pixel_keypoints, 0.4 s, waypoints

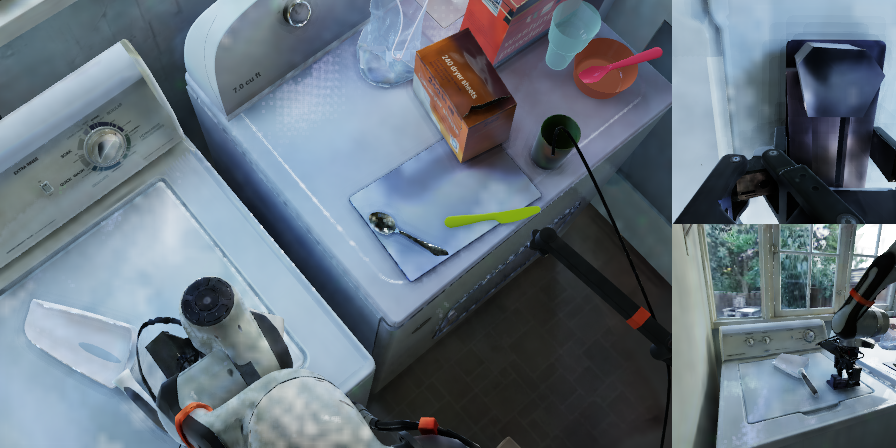R -168 227 1275, -2 38 92, -61 -73 29, 59. Camera 1295, 0 -34 -94

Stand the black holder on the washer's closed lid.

R388672506402709511389682501
